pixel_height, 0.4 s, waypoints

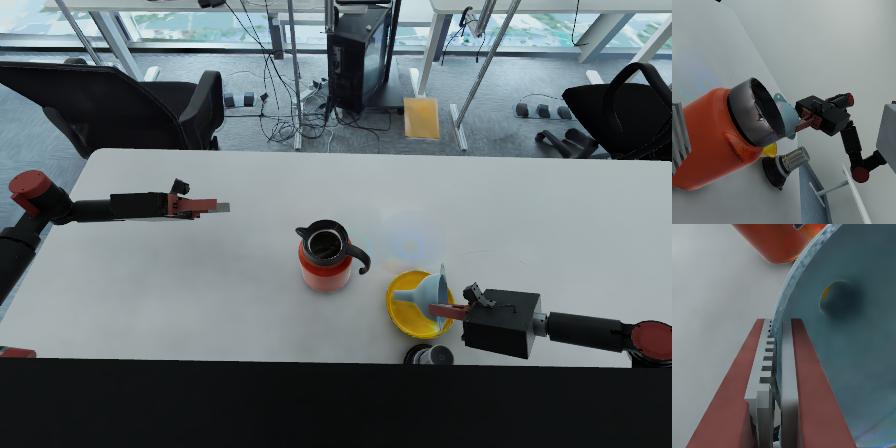R 198 597 174, -76 57 31, 63 52 57, 2. L -227 521 353, 100 0 6, 3 -87 -50, 70. Base. Head 0 60. Camera 734, 1 86 52, 100 -1 0

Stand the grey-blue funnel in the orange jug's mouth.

R415297203504485485498 L217206213500500500500 B500500500
